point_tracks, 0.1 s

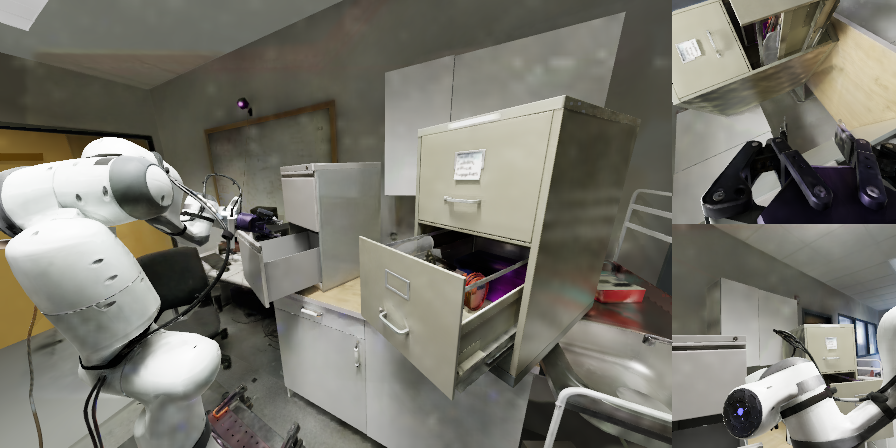R -223 19 863, 97 19 16, -24 81 53, 53. Camera 639, -5 -97 -24
0: (249.8, 223.0, 0.844)
1: (281.6, 221.2, 0.844)
2: (279.7, 235.7, 0.883)

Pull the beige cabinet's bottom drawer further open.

0: (260.4, 217.7, 0.830)
1: (292.4, 220.6, 0.825)
2: (288.1, 234.7, 0.865)
